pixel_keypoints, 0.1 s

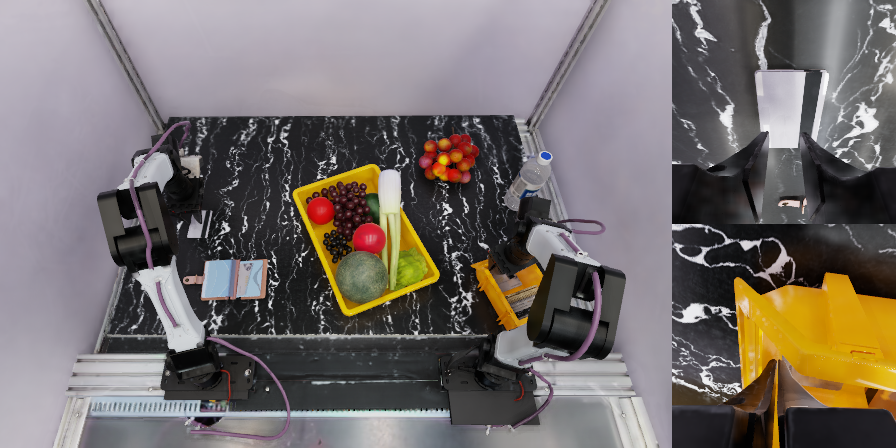R 392 110 1015, 15 31 94, 42 84 -35, 0. L -377 -17 1090, 3 34 94, 100 -1 -3, 25. Camera 963, -1 -50 -86

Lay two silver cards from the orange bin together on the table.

R664531508650539509655550511 L343458505365485505354486504
